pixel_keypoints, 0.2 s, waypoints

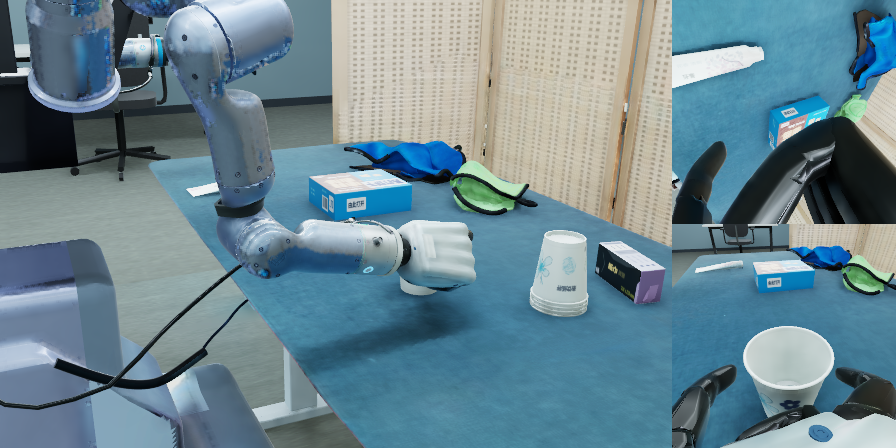R 116 36 971, -14 0 99, 99 -5 14, 82, tips 1 84 131, -5 150 144, -19 81 100, -37 87 96, -48 85 69. L -215 -284 1471, 61 79 4, 76 -60 25, 95, tips 4 75 136, 11 156 145, 23 81 93, 34 84 74, 48 88 61. Camera 403, 0 -95 -31

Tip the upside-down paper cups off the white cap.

R610544505549542505619536504
